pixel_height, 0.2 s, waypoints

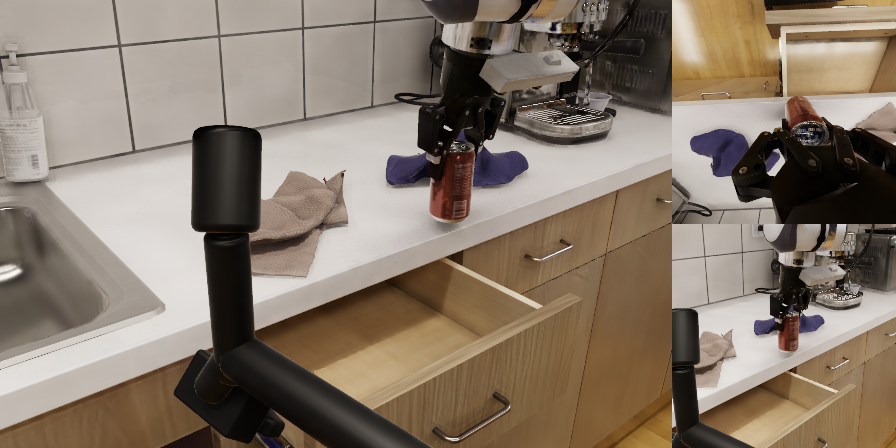R 159 288 842, -9 99 11, -80 0 -60, 58. Camera 568, 0 40 92, 100 0 0

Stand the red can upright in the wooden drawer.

R454160292500500500460
